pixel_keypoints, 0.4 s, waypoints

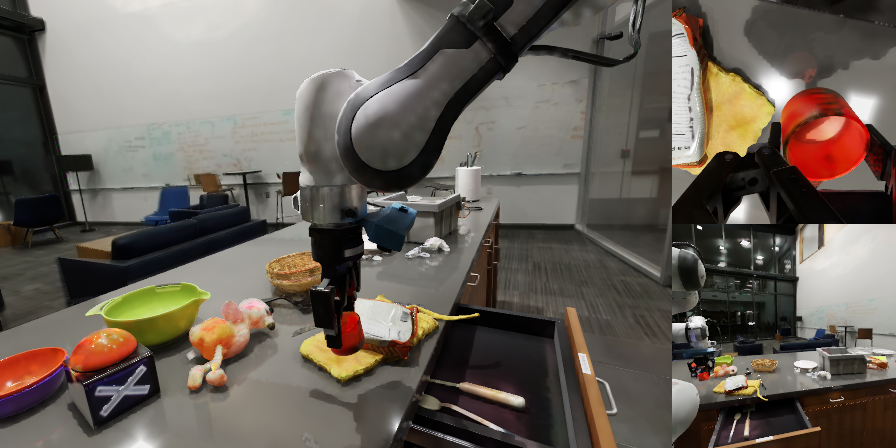R 9 155 489, 6 97 23, -33 24 -91, 56. Camera 377, -6 -98 -21

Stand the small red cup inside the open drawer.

R588509660591605606587619691
